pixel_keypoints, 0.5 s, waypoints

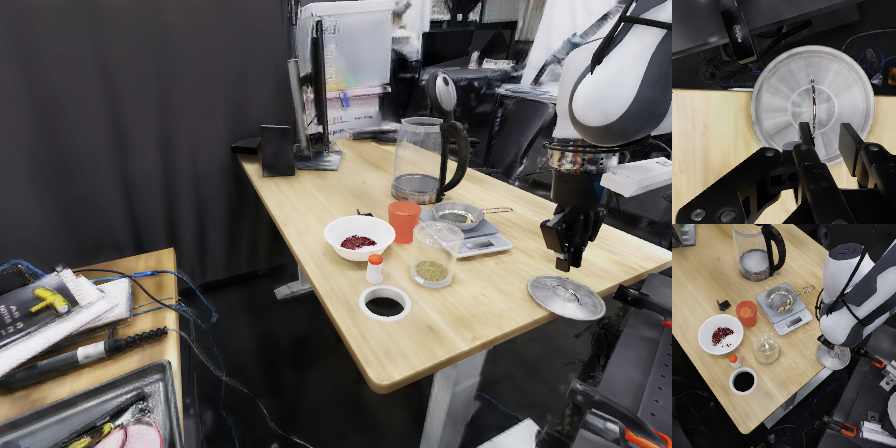R 407 66 575, 10 94 32, -91 22 -36, 26. Camera 418, -2 -87 -49

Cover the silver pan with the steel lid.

R742500517738589518724599521
